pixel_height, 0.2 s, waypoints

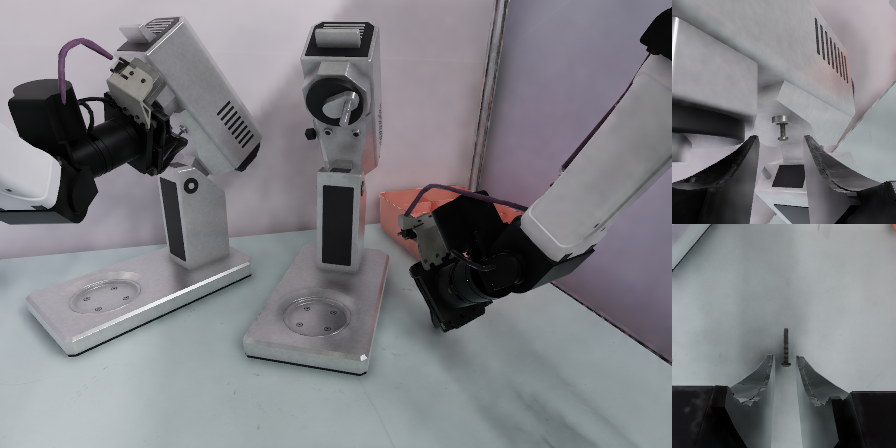R 169 378 547, -15 64 75, 87 -27 40, 15. L -252 129 665, 44 -22 87, 84 45 -32, 31. Camera 399, 1 38 92, 100 -2 0

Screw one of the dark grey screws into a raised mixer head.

R441317021500500500499 L168139263501499500502
